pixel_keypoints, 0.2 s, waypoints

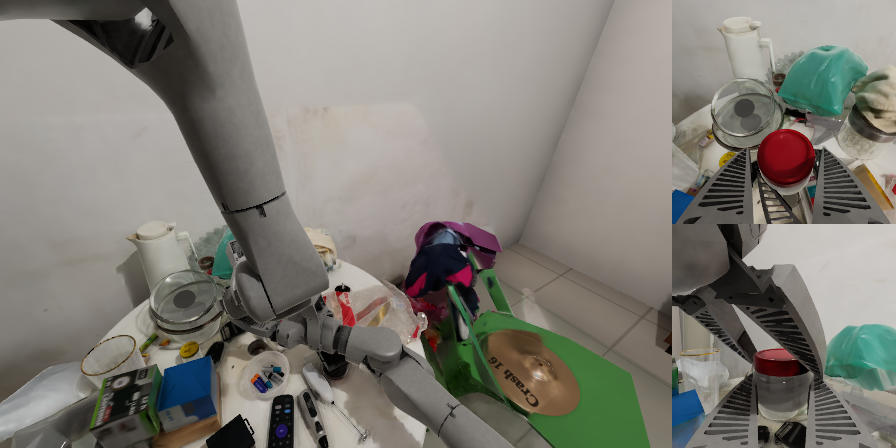R -217 195 648, -93 -18 32, 37 -46 81, 69. L -221 168 628, -45 30 85, 80 -29 52, 90. Base. Camera 642, -1 -87 -50

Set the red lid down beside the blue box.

R453643500403632526416611476 L410591503427593501378626494 B499500501
